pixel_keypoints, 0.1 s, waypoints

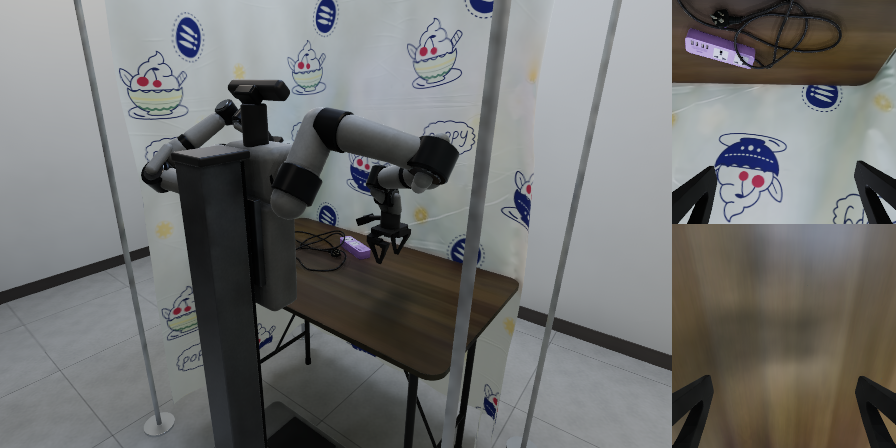R 153 91 1188, -2 95 33, 65 -24 72, 89. L -188 -205 1361, 40 61 68, -77 -18 61, 89. Camera 628, 0 -94 -34

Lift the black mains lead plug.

R554488500542554503561540497 L427367510435407507458407510
